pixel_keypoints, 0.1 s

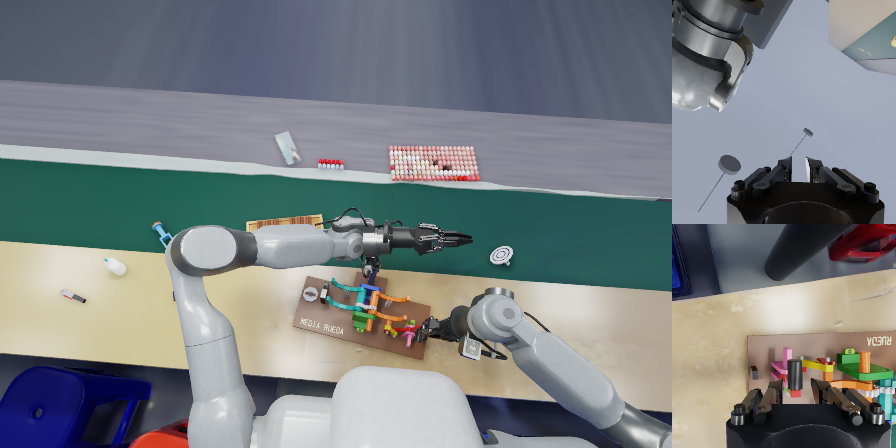R 247 303 1038, -26 37 89, -93 -33 -14, 33. L 298 34 853, 97 1 -23, 21 -46 86, 18. Camera 1256, 1 -45 -90

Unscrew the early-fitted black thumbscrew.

R611655500598668501579658500 L573524509626527510625546508
